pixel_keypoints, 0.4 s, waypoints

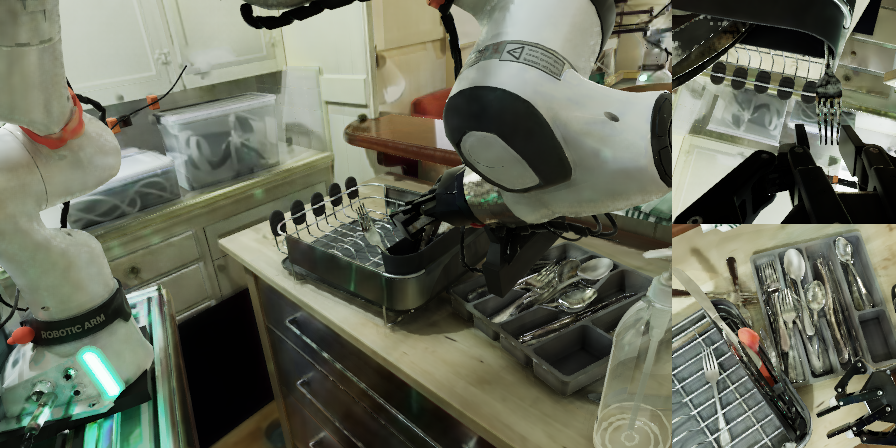R 100 -16 621, -41 13 90, -74 54 -41, 30. Camera 504, -11 -90 -43

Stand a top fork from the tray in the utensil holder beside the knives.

R632436472585450478560480473
